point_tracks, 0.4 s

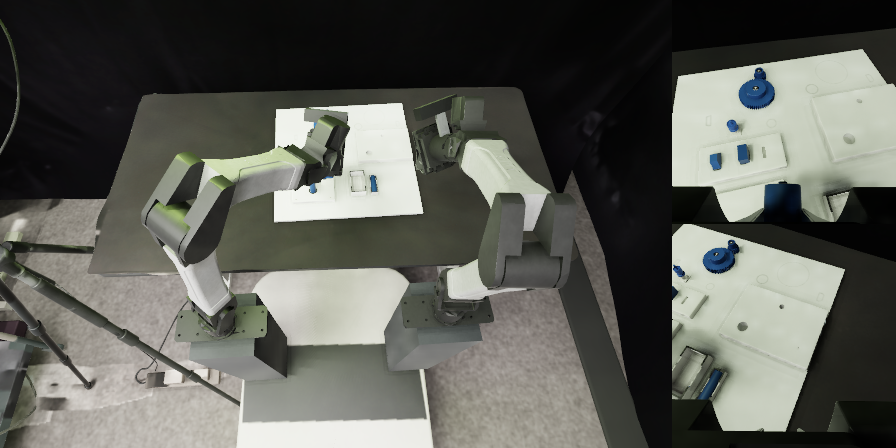R 215 -144 892, -30 -19 93, 90 -39 21, 28. L -19 -150 919, 12 -39 91, 99 13 -8, 29. Camera 830, -1 -46 -89
0: (453.7, 167.4, 0.780)
1: (415.8, 168.5, 0.887)
2: (432.6, 161.5, 0.897)
10: (320.9, 177.4, 0.810)
11: (338.2, 165.3, 0.918)
12: (319.0, 162.9, 0.921)

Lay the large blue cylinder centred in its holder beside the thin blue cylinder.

0: (486.5, 159.7, 0.777)
1: (443.5, 161.0, 0.883)
2: (459.6, 153.3, 0.893)
10: (355.2, 183.8, 0.807)
11: (359.3, 168.6, 0.917)
12: (344.4, 169.3, 0.917)
